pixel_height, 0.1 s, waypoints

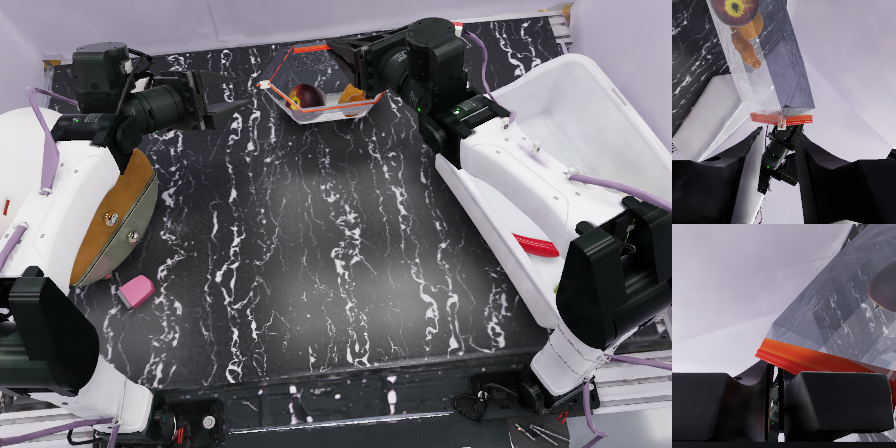R 1 563 496, -52 29 80, 7 95 -30, 2. L -162 594 438, 62 49 62, -12 -72 69, 32. Camera 825, -1 94 35, 100 1 0

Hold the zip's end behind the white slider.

R341046263500500500498 L246087227504503500501
